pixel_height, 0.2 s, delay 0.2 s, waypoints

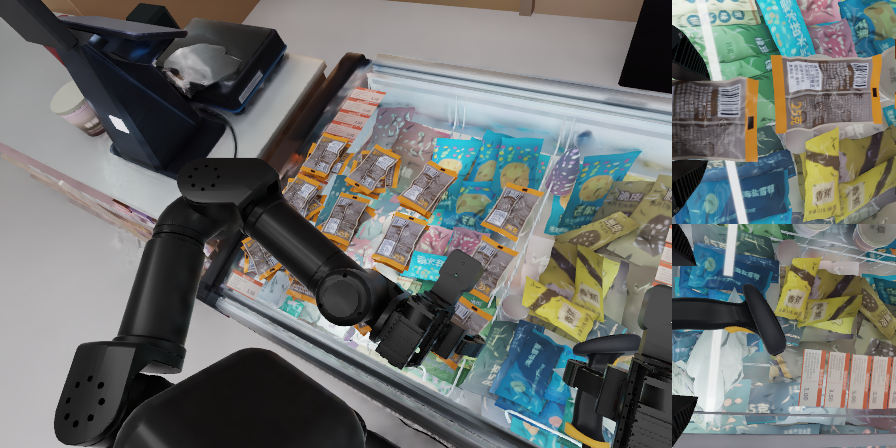R 182 705 110, 14 94 31, 91 0 -42, 94. L -24 809 233, 24 94 24, 73 -1 -68, 66. Camera 820, -26 83 50, 96 30 0

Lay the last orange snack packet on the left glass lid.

R623384115500500500500 L457329008500500501492
